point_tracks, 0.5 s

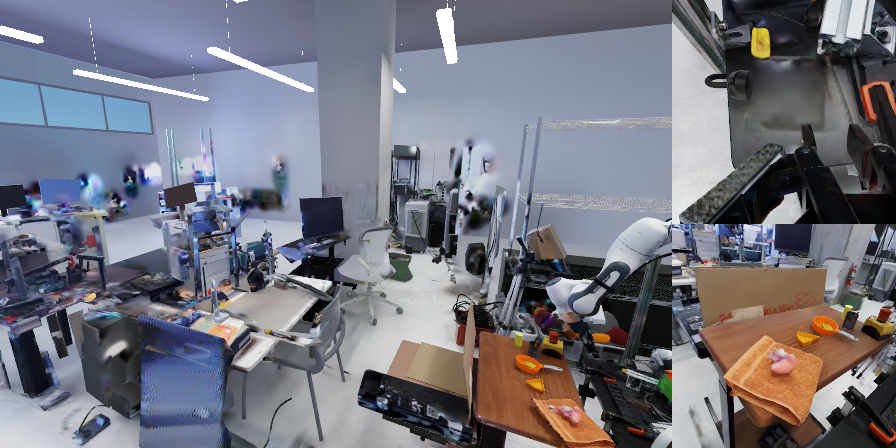R 1105 549 1329, 48 88 -6, -54 24 -80, 30. Camera 888, 0 -98 -22
0: (580.8, 327.8, 1.336)
1: (594.8, 349.7, 1.349)
2: (596.3, 356.4, 1.309)

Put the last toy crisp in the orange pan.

0: (593.6, 327.4, 1.340)
1: (606.5, 348.4, 1.359)
2: (610.4, 355.2, 1.315)
